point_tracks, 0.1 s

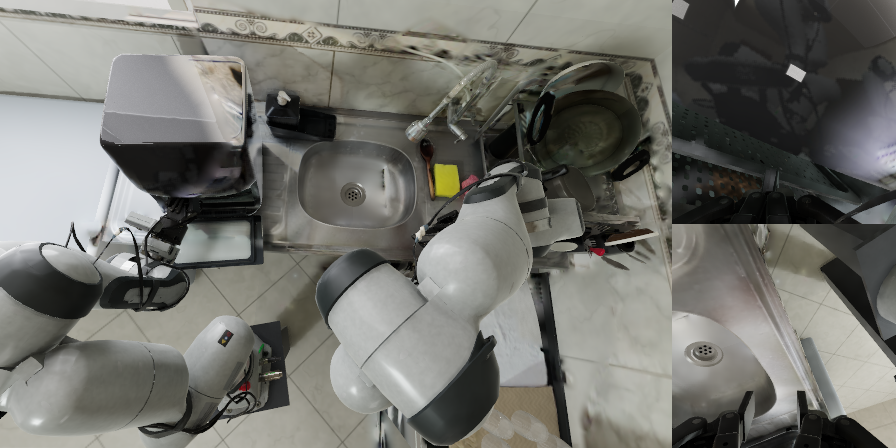R 250 38 859, -62 16 77, -35 82 -45, 40. L -402 -111 871, 35 -91 23, 86 21 -47, 0. Camera 1014, 8 -26 -96
0: (466.1, 231.8, 0.766)
1: (427.9, 228.8, 0.872)
2: (423.2, 246.9, 0.845)
10: (174.4, 223.2, 0.843)
11: (196.5, 185.3, 0.867)
12: (191.9, 184.2, 0.876)

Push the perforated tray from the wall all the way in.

0: (466.3, 231.8, 0.766)
1: (428.0, 228.8, 0.872)
2: (423.3, 246.8, 0.845)
10: (174.9, 222.2, 0.850)
11: (196.9, 184.6, 0.872)
12: (192.5, 183.6, 0.882)
